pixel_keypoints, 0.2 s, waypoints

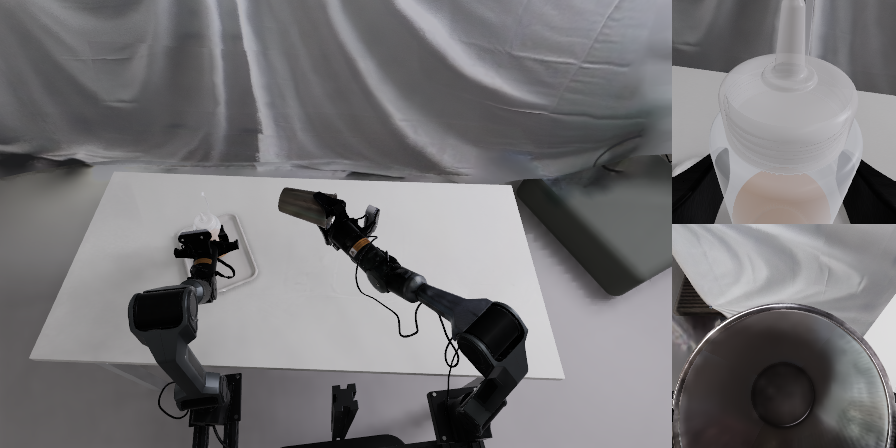R -36 -35 898, -65 -64 41, -2 56 83, 83. L -353 21 1060, -17 -62 77, 98 -13 11, 63. Camera 1033, 1 -54 -84

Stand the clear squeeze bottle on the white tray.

R518529497482467514483490478 L371560506384515506369518511
